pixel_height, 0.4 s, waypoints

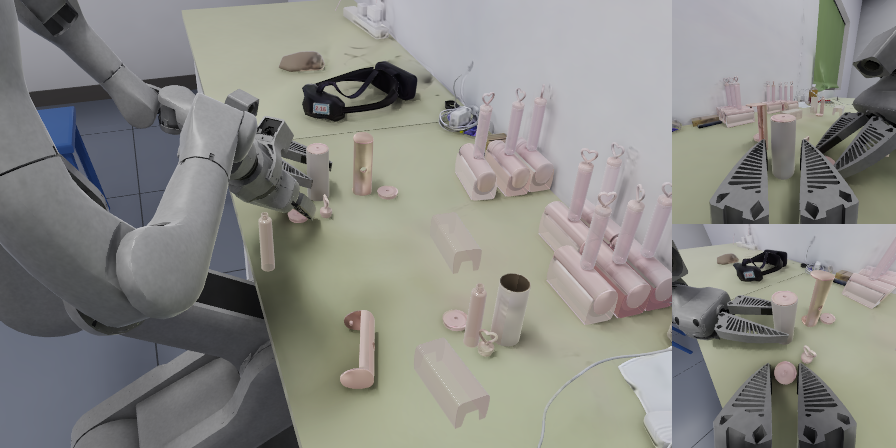R -68 659 999, 29 74 60, 90 0 -43, 47. L -37 627 1078, 86 16 -49, -50 0 -87, 61. Camera 677, 0 57 82, 100 0 0

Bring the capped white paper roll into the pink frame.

R297210018500501500472 L316172050500500500464
